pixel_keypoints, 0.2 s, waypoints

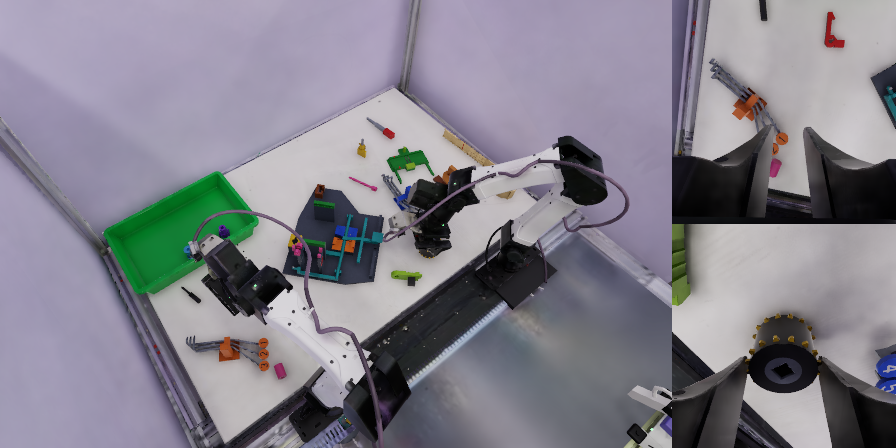R 264 52 1180, -25 57 78, -16 -82 55, 61. L -220 154 914, -49 7 87, 65 -63 42, 29. Camera 1055, 0 -55 -83

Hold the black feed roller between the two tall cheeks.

R615481479596528491592510472 L420596497416574501397601504
